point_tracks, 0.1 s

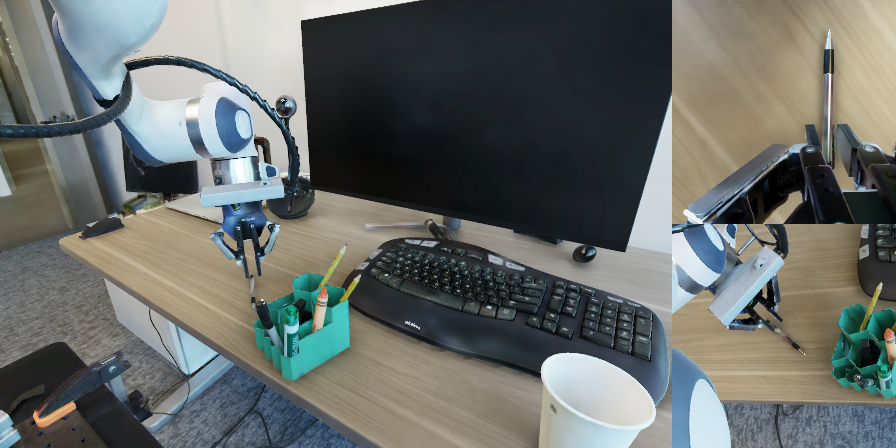R -165 90 710, 11 97 20, -96 15 -22, 20. Camera 388, -4 -92 -38
0: (242.9, 210.1, 0.686)
1: (262.9, 268.0, 0.714)
2: (242.1, 271.7, 0.706)

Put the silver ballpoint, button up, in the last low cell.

0: (243.0, 215.8, 0.687)
1: (261.5, 273.5, 0.718)
2: (240.9, 276.7, 0.709)
